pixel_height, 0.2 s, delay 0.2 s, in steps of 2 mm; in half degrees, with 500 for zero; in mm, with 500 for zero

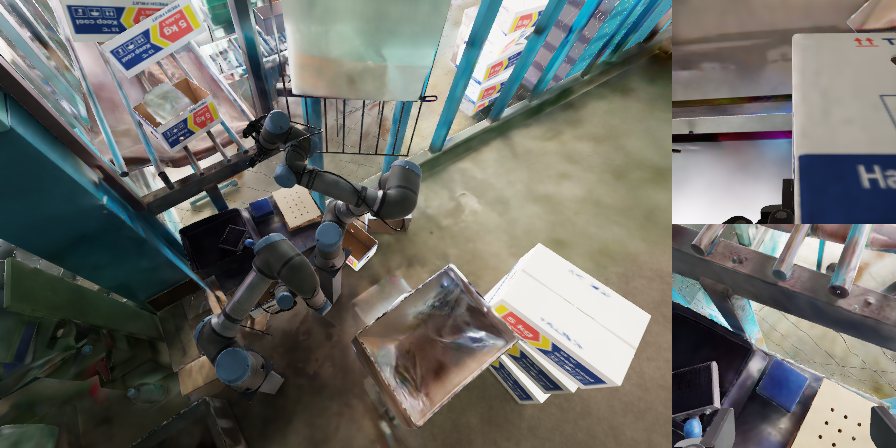R -316 1025 890, -42 87 26, 54 1 84, 88. L -301 1678 566, -24 84 49, -89 2 -46, 7. Camera 2070, 0 87 49, 100 0 0

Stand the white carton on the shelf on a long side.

R260159523500500500501 L280283214510499480499
